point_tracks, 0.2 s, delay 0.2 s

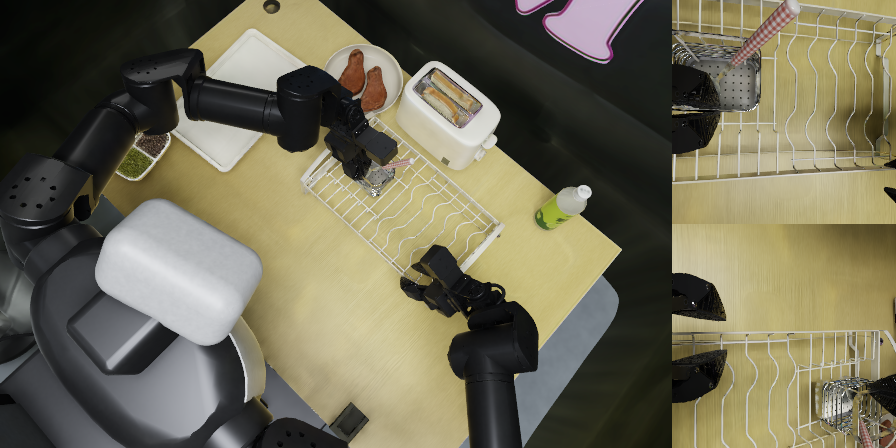R 161 109 1109, -41 -16 90, 69 -70 19, 30. L 56 -111 1154, 23 46 86, -70 69 -19, 3. Camera 1228, 0 -27 -96
0: (443.2, 288.9, 1.001)
1: (402.5, 282.2, 1.104)
2: (417.5, 265.8, 1.113)
10: (350.0, 143.5, 1.051)
11: (357.4, 178.4, 1.152)
12: (364.3, 171.7, 1.156)

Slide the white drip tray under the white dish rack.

0: (443.3, 289.0, 1.001)
1: (402.7, 282.0, 1.104)
2: (417.4, 266.0, 1.113)
10: (349.5, 144.1, 1.052)
11: (354.1, 181.7, 1.151)
12: (366.3, 169.7, 1.159)
